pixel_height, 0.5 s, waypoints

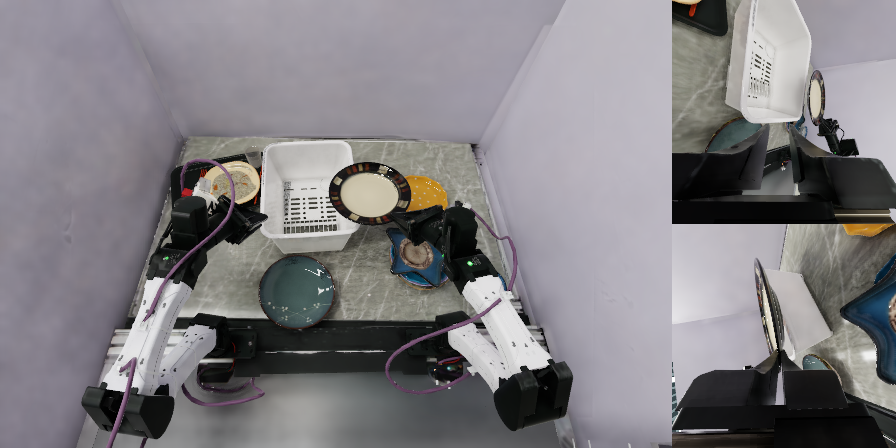R 183 730 456, -43 38 82, 23 92 -30, 5. L -175 703 423, 43 45 78, 56 -81 16, 33. Camera 959, 2 86 51, 100 -3 0

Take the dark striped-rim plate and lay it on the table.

R384219252504514502495 L274224279487513474499
